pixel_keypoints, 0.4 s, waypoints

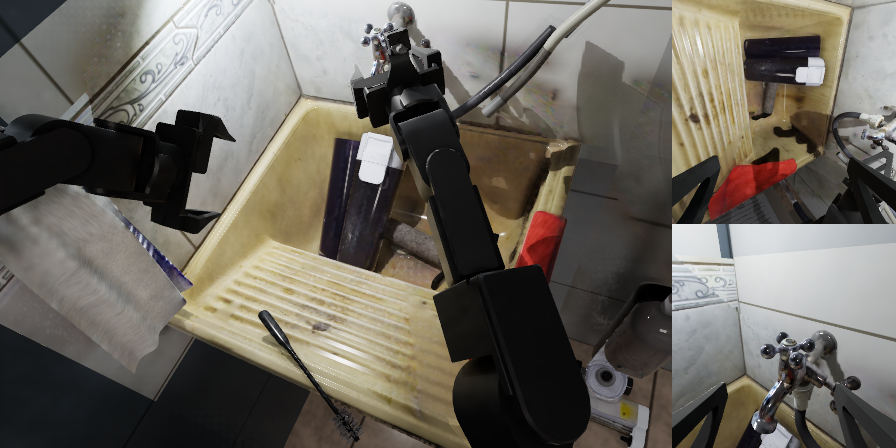R 72 -237 694, -24 -76 60, 95 -32 -3, 81. L -158 -64 638, 44 2 90, 22 -97 -9, 99. Camera 986, -21 -56 -80

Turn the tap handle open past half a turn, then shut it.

R574324498511270497578232499 L315413498
